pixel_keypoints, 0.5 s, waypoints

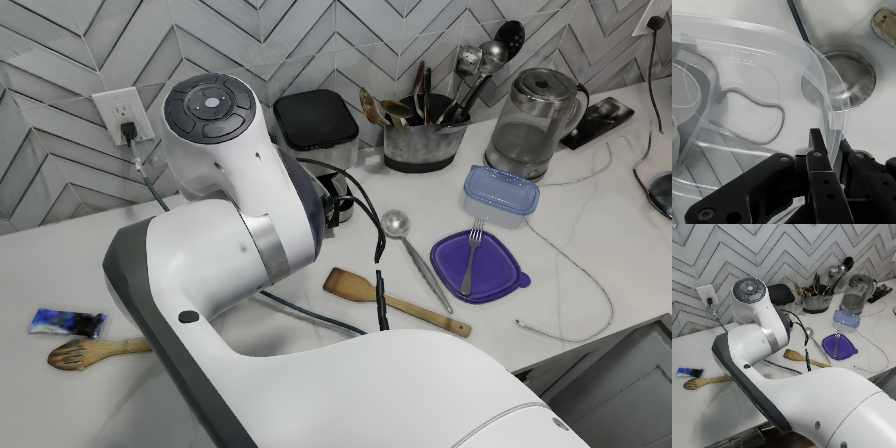R -160 5 666, -19 28 94, -79 53 -32, 10. Camera 801, 1 -62 -78

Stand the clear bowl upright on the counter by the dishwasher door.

R365707528379697522367709527
